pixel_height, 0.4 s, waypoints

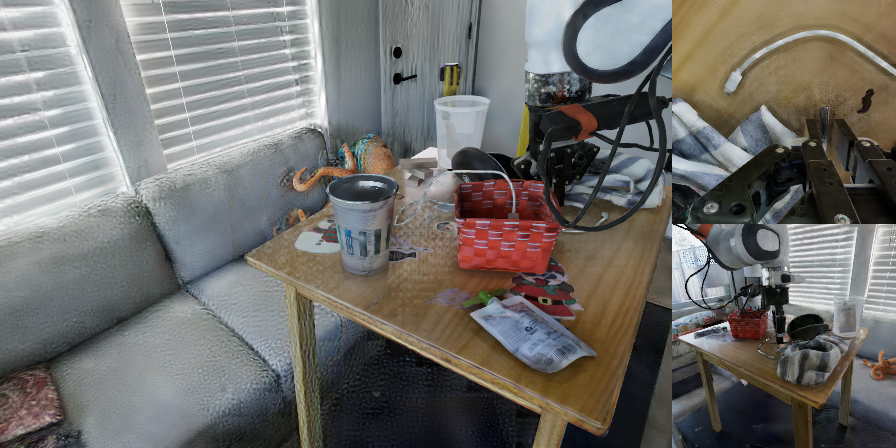R 340 320 628, 14 99 1, -99 14 -9, 18. Camera 346, -4 48 88, 100 7 0

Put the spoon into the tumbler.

R552202022500500500501
